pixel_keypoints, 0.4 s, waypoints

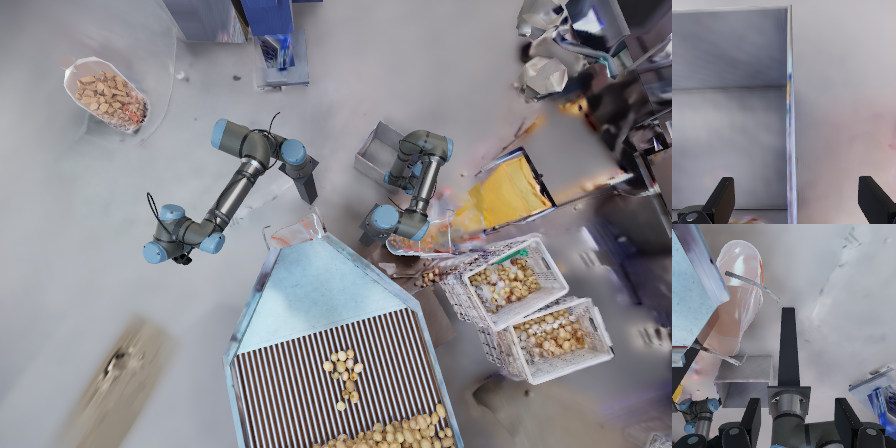R -504 30 1361, 25 -20 95, -82 -57 10, 57. L 534 -365 2257, 16 -17 97, 82 57 -4, 88. Camera 1761, 0 -16 -99

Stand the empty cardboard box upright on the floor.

done
